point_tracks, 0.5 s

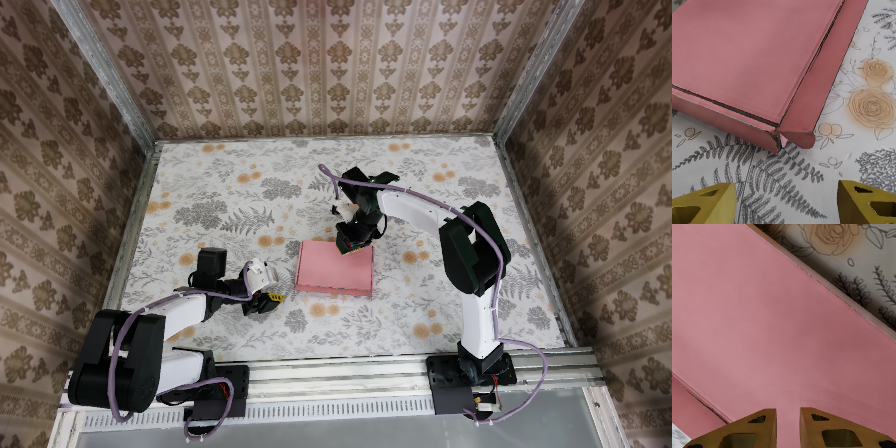R 27 67 969, -34 61 71, 81 -19 55, 8. L -145 161 934, 79 5 61, 34 80 -50, 40. Camera 935, 1 -52 -86
0: (364.9, 221.4, 0.883)
1: (342.1, 251.3, 0.961)
2: (350.7, 248.8, 0.976)
10: (231.2, 291.9, 0.860)
11: (280.7, 299.8, 0.919)
12: (274.5, 278.4, 0.949)

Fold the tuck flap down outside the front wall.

0: (356.2, 229.7, 0.869)
1: (340.3, 268.3, 0.932)
2: (347.9, 260.0, 0.960)
10: (231.2, 291.9, 0.860)
11: (280.7, 299.9, 0.919)
12: (274.4, 278.3, 0.949)
